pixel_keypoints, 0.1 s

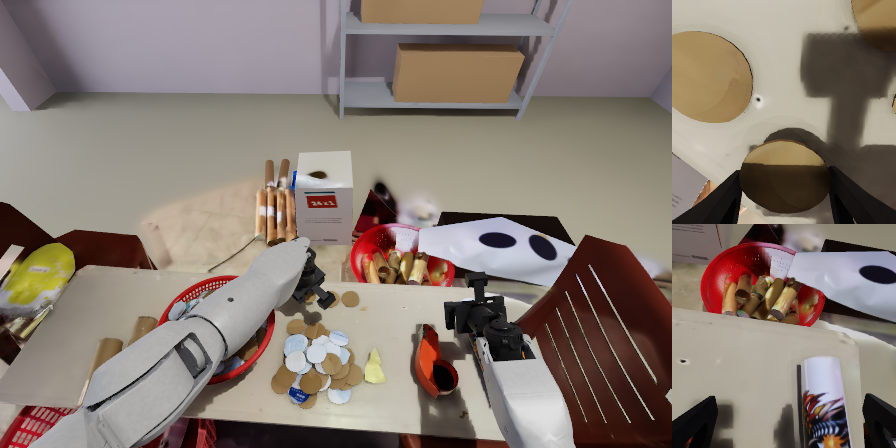R 326 200 833, 5 -13 99, 99 -11 -6, 89. L -86 204 975, 1 62 79, -71 56 -43, 52. Base. Camera 880, 1 -69 -73

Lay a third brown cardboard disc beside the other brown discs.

R648649500 L467577509464617510479597506 B500500500
